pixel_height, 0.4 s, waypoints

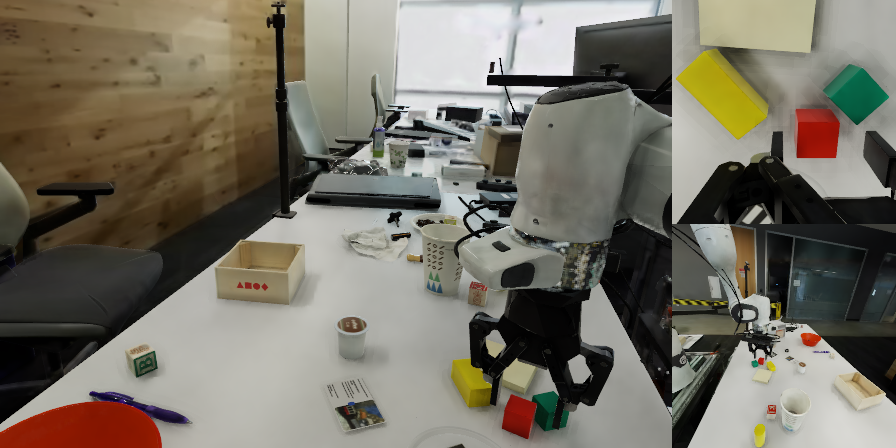R 217 365 412, 1 100 1, 85 0 -53, 62. Camera 400, 0 34 94, 100 -1 0

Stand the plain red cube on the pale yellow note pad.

R522417020500503500499
